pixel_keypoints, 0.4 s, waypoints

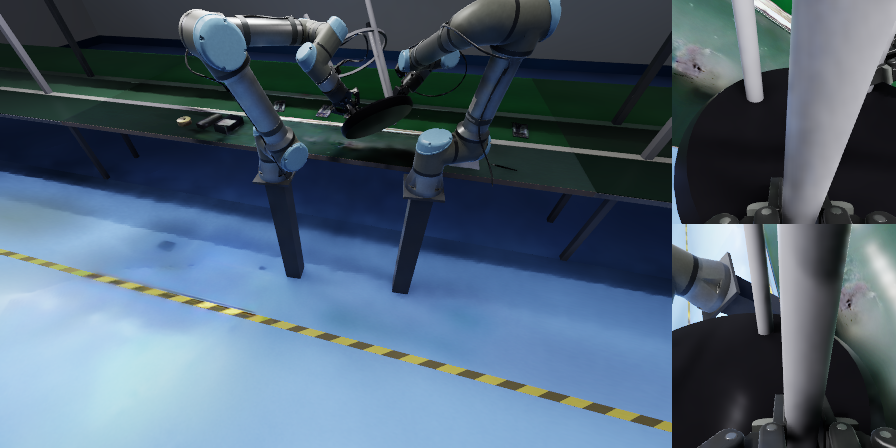R 233 -514 1303, -65 69 31, 41 -1 91, 22. L 77 -452 1185, 58 30 76, 80 -41 -44, 21. Camera 1481, -2 -72 -70

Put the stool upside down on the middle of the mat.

R567304544546332554547334542 L501317552518339557513343551
